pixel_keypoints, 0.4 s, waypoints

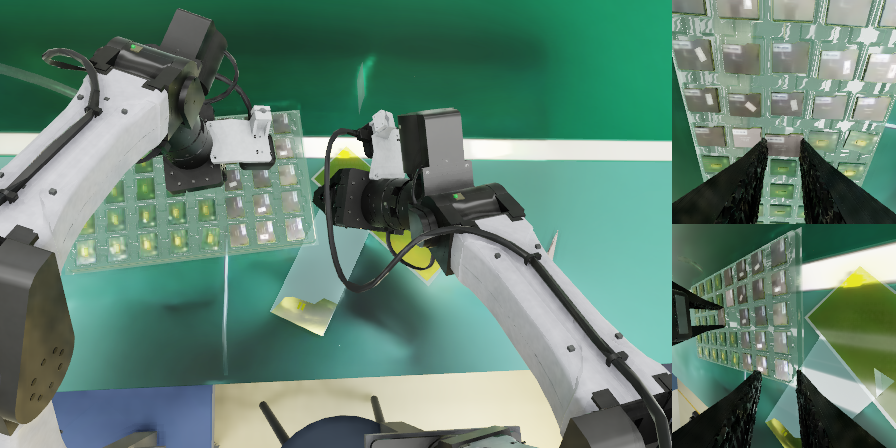R -8 -32 676, -65 -8 76, 75 10 65, 32. L -171 -69 700, 1 25 97, 17 95 -24, 29. Camera 712, 12 -26 -96

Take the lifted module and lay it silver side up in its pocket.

R562468479478453480505458478 L355375521370453516367409514
